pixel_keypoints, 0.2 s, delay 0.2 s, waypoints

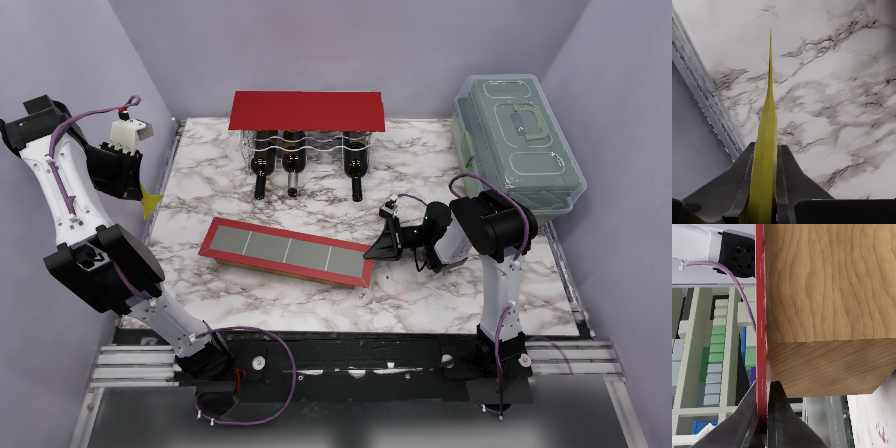R 79 73 858, -100 9 -2, 3 49 87, 3. L -437 -71 754, 18 8 98, 92 34 -20, 7. Camera 852, 0 -49 -87

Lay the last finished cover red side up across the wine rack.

R582530474533535477532540470 L254435500306454501299450499
